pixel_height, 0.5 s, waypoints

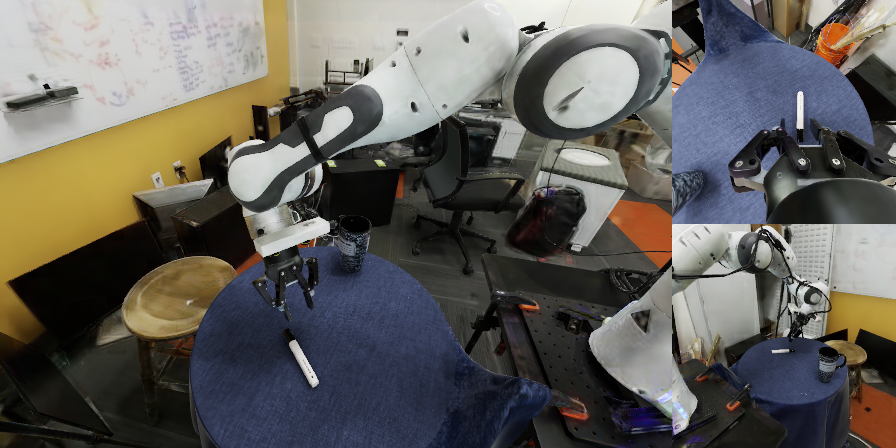R -61 494 388, 31 84 -43, -82 1 -57, 49. Camera 602, 2 57 82, 100 -3 0

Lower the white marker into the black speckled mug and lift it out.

R282311086497507499499
